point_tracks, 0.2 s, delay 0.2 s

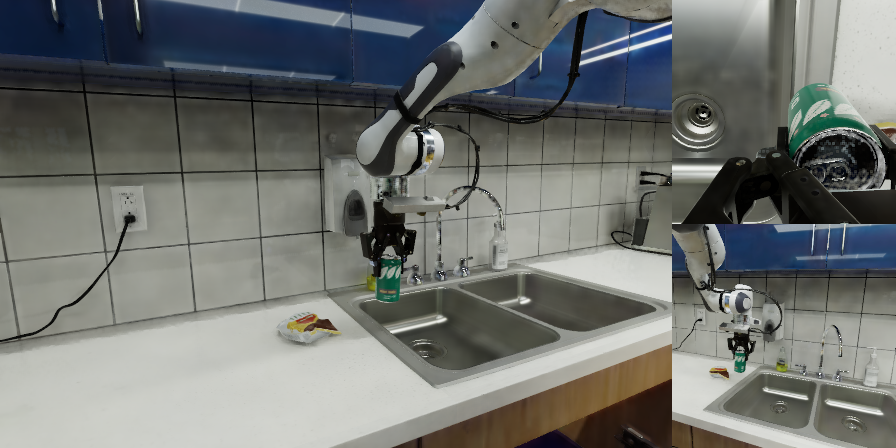R 123 111 787, 1 99 11, -90 5 -43, 59. Camera 373, -3 -99 -13
0: (389.2, 220.6, 0.774)
1: (402.4, 269.7, 0.804)
2: (374.3, 273.6, 0.771)

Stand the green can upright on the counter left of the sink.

0: (367.6, 231.0, 0.666)
1: (377.0, 287.9, 0.690)
2: (360.6, 291.0, 0.675)
